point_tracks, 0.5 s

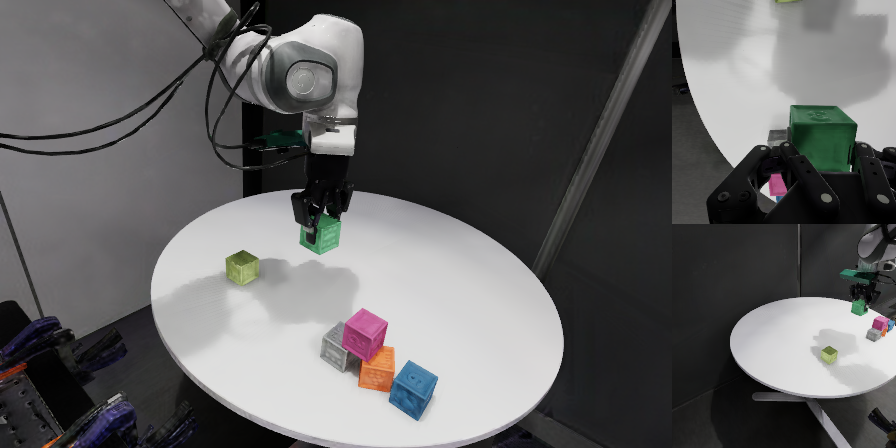R -28 18 661, -10 90 43, 66 -27 70, 49. Camera 517, 11 -88 -45
0: (326.6, 171.9, 0.609)
1: (307.7, 239.4, 0.637)
2: (333.4, 228.7, 0.685)

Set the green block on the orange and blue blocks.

0: (351.4, 184.2, 0.562)
1: (336.7, 251.8, 0.605)
2: (347.1, 246.2, 0.626)
